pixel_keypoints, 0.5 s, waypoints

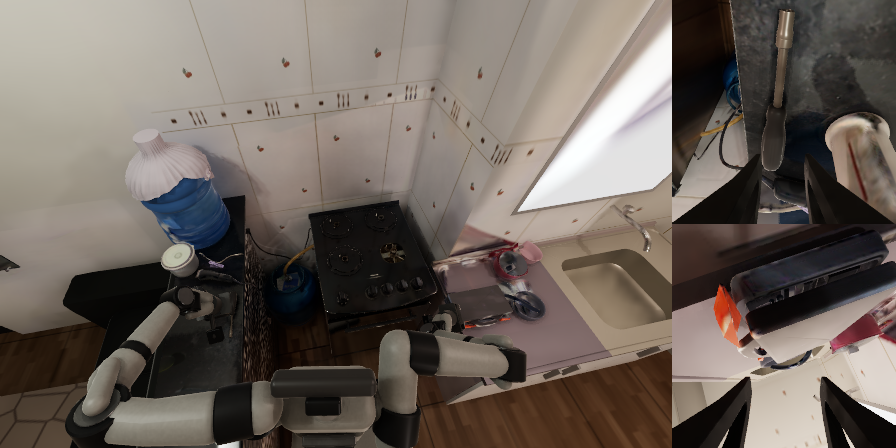R 482 358 1127, 72 13 68, -14 -94 32, 44. L -383 293 978, -1 42 91, -97 23 -12, 26. Camera 1159, -3 -63 -77

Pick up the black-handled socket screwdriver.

R609641500625652498621622502 L378625510383637507400632507
